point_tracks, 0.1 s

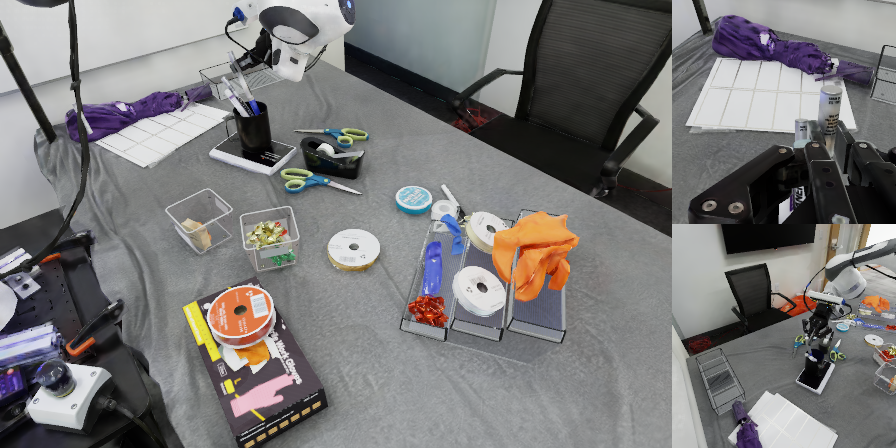R -229 -370 1045, -73 8 68, 52 -58 63, 14. Camera 631, -4 -74 -67
0: (270.7, 48.3, 0.964)
1: (233.6, 68.7, 1.034)
2: (242.9, 63.5, 1.055)

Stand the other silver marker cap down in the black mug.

0: (275.1, 51.3, 0.966)
1: (236.9, 65.3, 1.035)
2: (242.4, 62.0, 1.048)
